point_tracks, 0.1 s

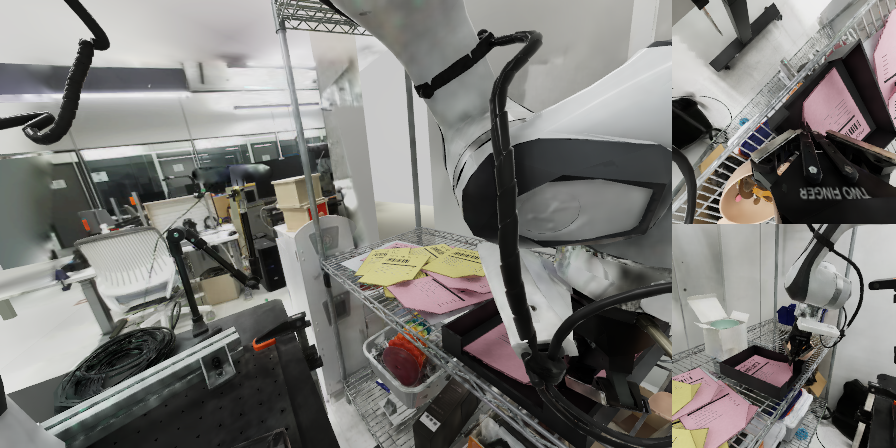R 288 194 293, 20 86 48, 26 -52 82, 2. Camera 342, -16 -96 -23
0: (599.2, 314.6, 0.236)
1: (571.7, 388.8, 0.284)
2: (561.9, 369.9, 0.302)

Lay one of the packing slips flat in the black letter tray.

0: (597.5, 312.5, 0.236)
1: (569.8, 386.2, 0.285)
2: (561.0, 369.2, 0.301)
